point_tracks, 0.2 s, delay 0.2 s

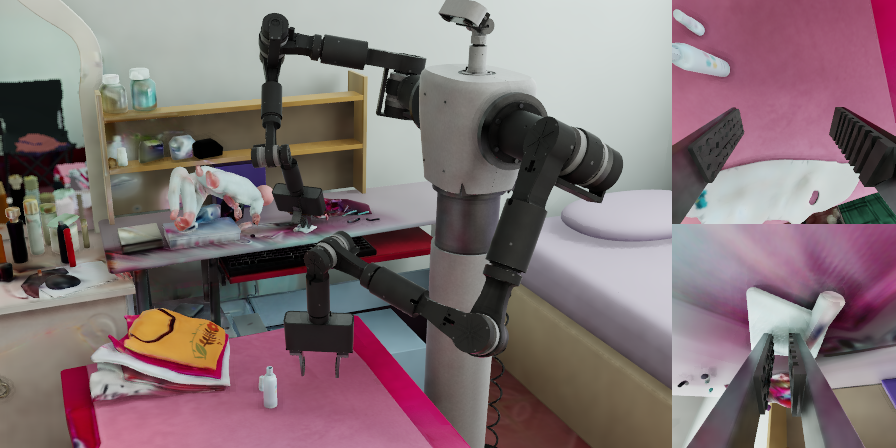R -89 -2 2281, 17 66 73, -94 -13 33, 11. L -34 320 1677, 1 87 50, 100 3 -8, 70. Camera 1017, 0 -94 -34
0: (298.0, 195.7, 2.194)
1: (311.0, 224.1, 2.276)
2: (301.4, 222.8, 2.286)
10: (319.1, 325.8, 1.618)
11: (340.7, 370.3, 1.674)
12: (300.3, 368.4, 1.681)

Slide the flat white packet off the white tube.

0: (293.3, 199.0, 2.166)
1: (306.4, 227.9, 2.248)
2: (296.8, 226.7, 2.258)
10: (319.1, 325.7, 1.618)
11: (340.7, 370.3, 1.674)
12: (300.2, 368.4, 1.681)
